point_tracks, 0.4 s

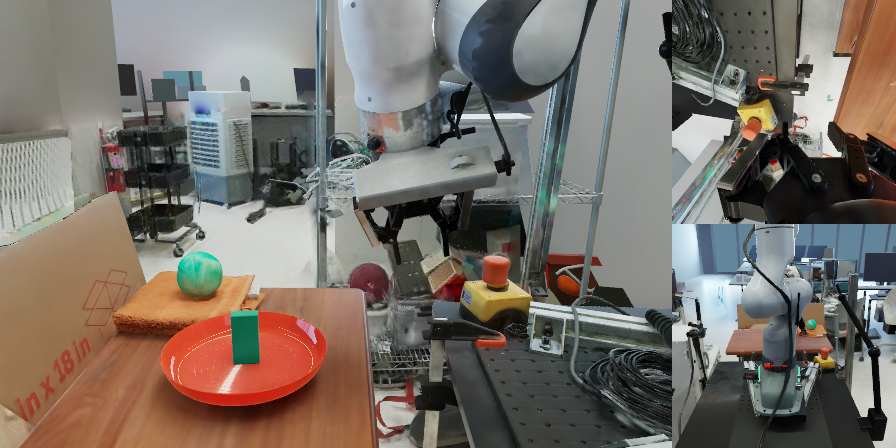R 108 35 671, 21 79 58, -98 19 10, 56. Camera 348, 0 -96 -28
0: (408.9, 171.8, 0.602)
1: (451.0, 246.2, 0.668)
2: (391.6, 257.0, 0.675)

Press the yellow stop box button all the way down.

0: (445.7, 147.7, 0.662)
1: (491.8, 224.3, 0.704)
2: (435.2, 237.9, 0.715)
